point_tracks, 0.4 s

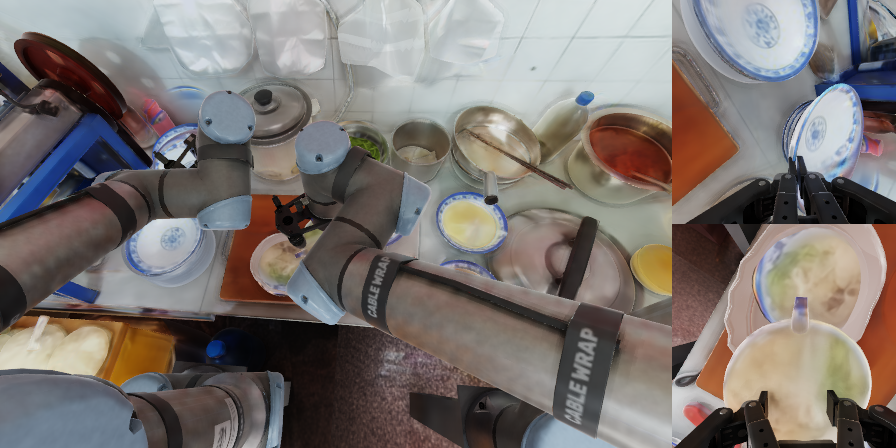R -6 36 682, 4 46 89, -48 -77 42, 54. L -290 -130 704, -45 6 89, -71 -64 -31, 5. Camera 744, -4 -45 -89
0: (330.0, 214.2, 0.575)
1: (341.3, 253.7, 0.666)
2: (325.4, 227.3, 0.698)
10: (215.6, 153.7, 0.597)
11: (206.0, 163.9, 0.700)
12: (215.1, 171.5, 0.708)

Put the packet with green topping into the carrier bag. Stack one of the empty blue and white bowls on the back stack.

0: (319.1, 223.2, 0.568)
1: (327.4, 254.4, 0.667)
2: (320.9, 241.9, 0.682)
10: (194.3, 154.2, 0.600)
11: (194.8, 160.2, 0.709)
12: (200.9, 167.1, 0.714)
